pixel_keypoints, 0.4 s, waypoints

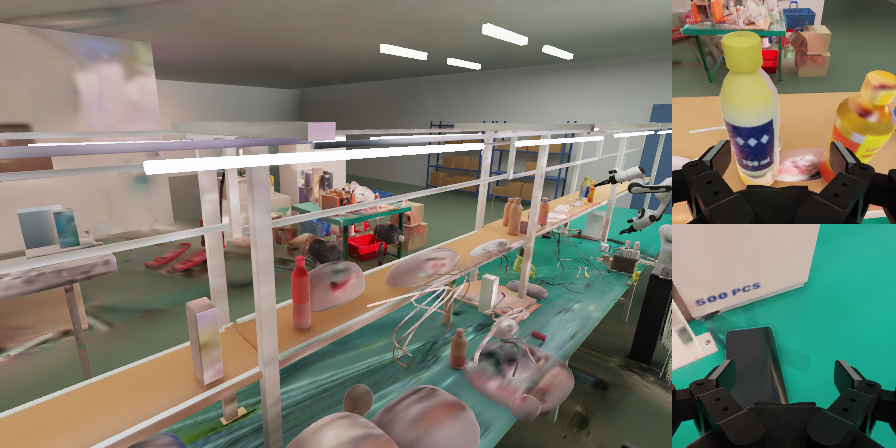R 2818 91 3535, -6 44 90, 99 -11 12, 85. L 2250 -332 3119, -50 28 82, 82 -17 55, 85. Camera 1160, 0 -96 -27

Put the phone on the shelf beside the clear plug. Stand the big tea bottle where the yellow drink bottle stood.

R793512507779524499786522506 L775435492761442492756444491
